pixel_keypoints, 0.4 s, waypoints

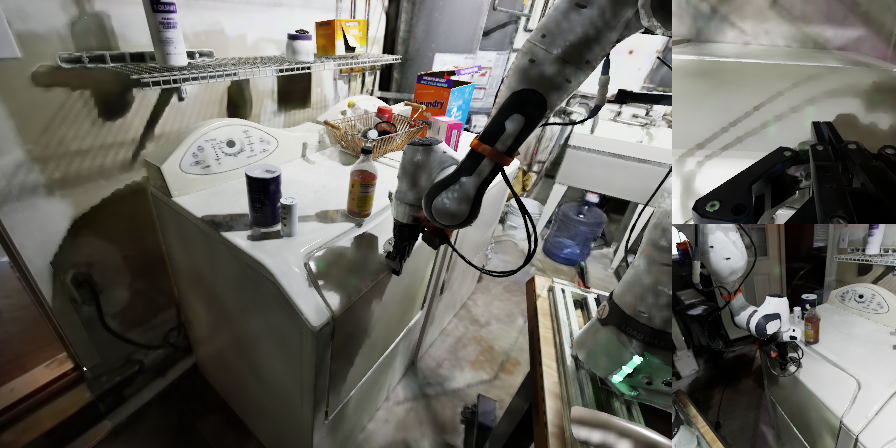R 158 120 839, -6 84 54, -61 40 -69, 0. Camera 435, 5 -85 -53

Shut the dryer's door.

R563512508557567505554570511
